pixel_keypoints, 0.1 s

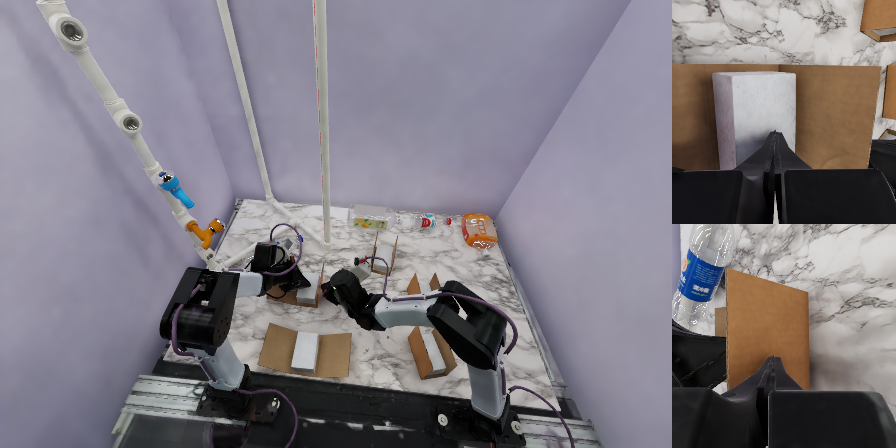R -35 199 885, -36 -27 89, 70 56 45, 0. L -98 196 914, 60 6 80, 75 -39 -53, 0. Camera 851, 2 -69 -73

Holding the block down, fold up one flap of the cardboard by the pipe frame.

R501618500485587500490591500 L444601506472596508467599506
